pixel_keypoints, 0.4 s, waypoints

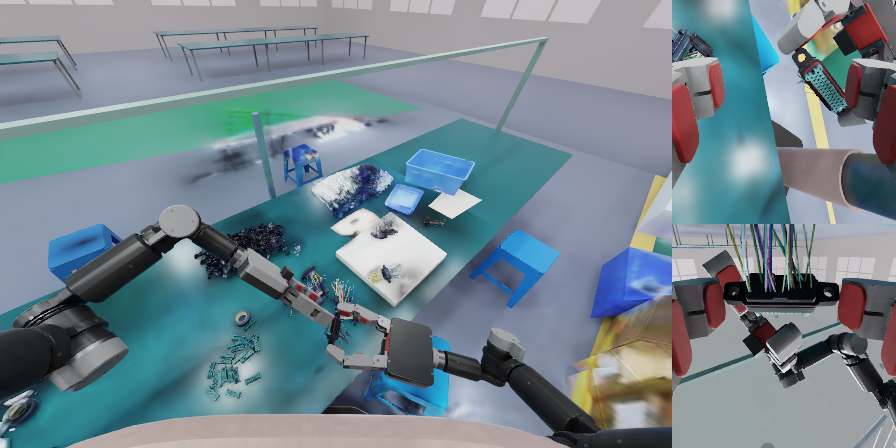R -5 294 638, -97 -21 13, -24 65 -72, 86. L -45 248 666, 70 60 39, 36 17 -92, 106. Base. Camera 953, 2 -71 -70

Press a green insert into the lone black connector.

R540675500503632495493683505 L454593510490645509481606509 B500500500
